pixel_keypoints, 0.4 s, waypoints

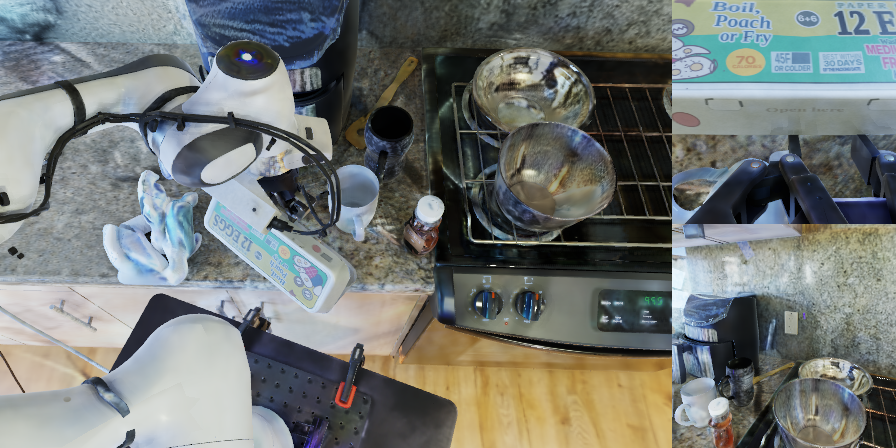R -91 -25 817, 2 46 89, -78 -55 30, 42. Camera 798, 0 -45 -89

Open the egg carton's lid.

R427432476450506478422472479
